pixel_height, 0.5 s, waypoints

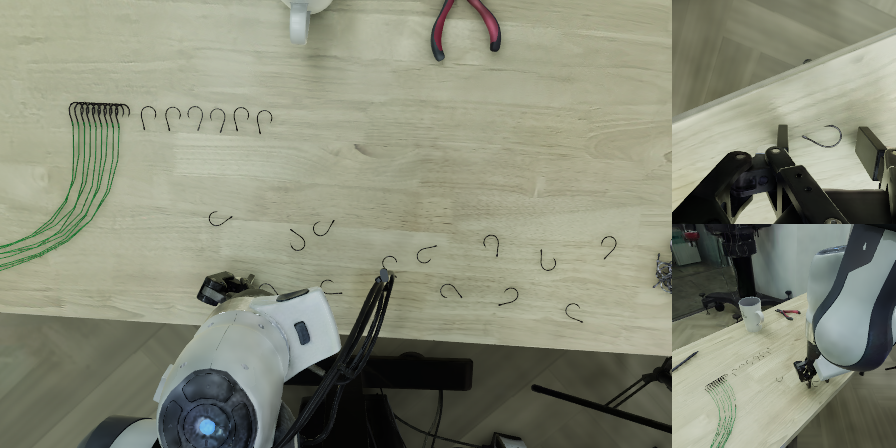R -96 739 -199, 0 100 0, -90 0 45, 54. Camera 751, -2 99 -15, 100 2 0

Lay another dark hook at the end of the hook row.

R269294012500500500460
